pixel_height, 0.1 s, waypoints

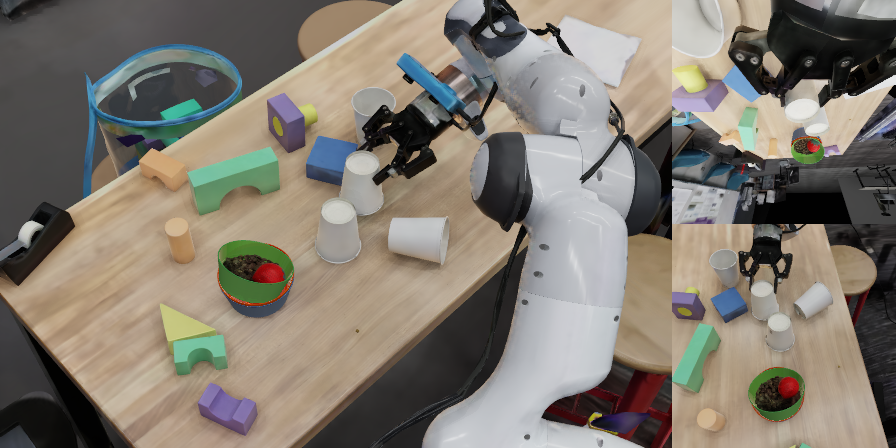R 53 1037 962, -77 40 -51, 55 0 -83, 59. Camera 1130, 0 78 63, 100 0 0

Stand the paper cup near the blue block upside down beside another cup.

R367179073500500499499
